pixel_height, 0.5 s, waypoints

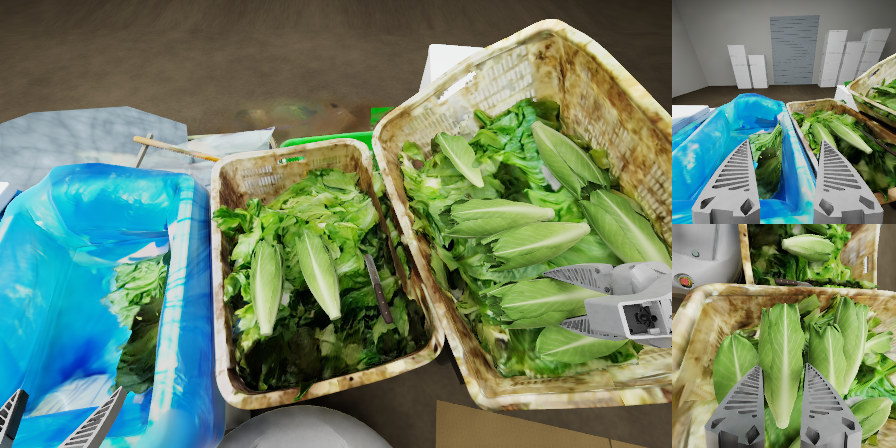R 385 501 181, -6 92 39, -14 -39 91, 72. L -356 474 29, -3 40 92, 100 2 3, 119. Camera 1046, 1 84 55, 100 -1 0

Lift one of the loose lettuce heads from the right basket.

R558299540500500500490 L069398571
